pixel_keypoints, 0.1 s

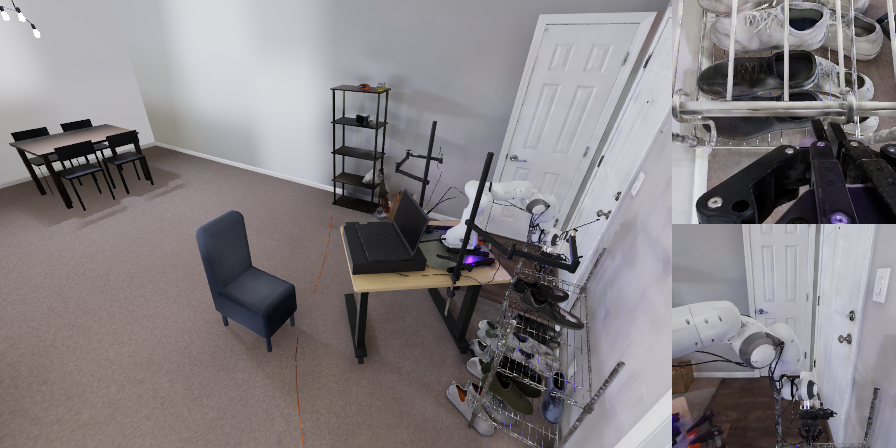R 1403 370 2147, -27 96 6, -85 -27 45, 6. Camera 1211, 0 -85 -52

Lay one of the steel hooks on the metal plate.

R709548497704573498702572495
